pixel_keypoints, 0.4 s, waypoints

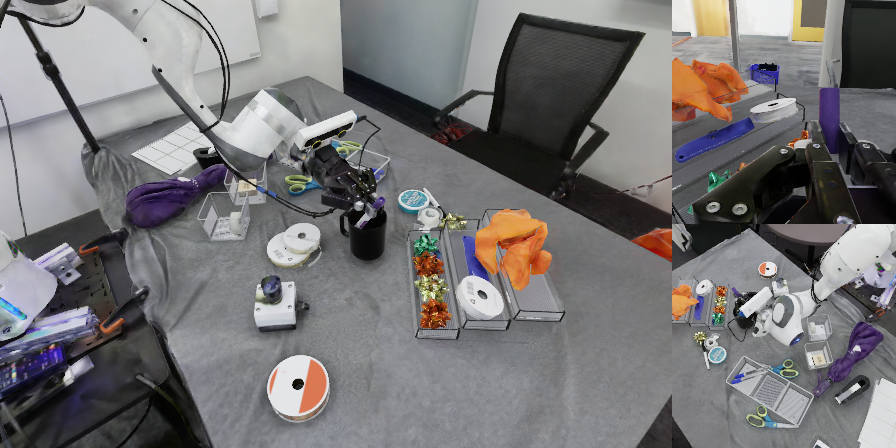R 72 -30 702, 64 61 -48, -77 45 -46, 15. Camera 621, -5 -73 -68

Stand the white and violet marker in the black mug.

R502432539546475535539481545
